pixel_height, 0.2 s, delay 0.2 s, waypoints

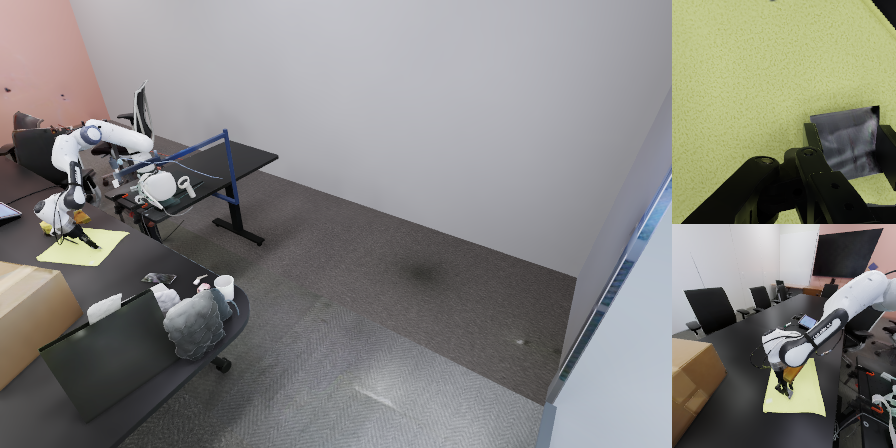R -1337 1267 1644, 29 91 29, 76 -4 -65, 37. Camera 1281, 0 56 83, 100 0 0

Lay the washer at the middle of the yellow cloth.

R094246006503498503513
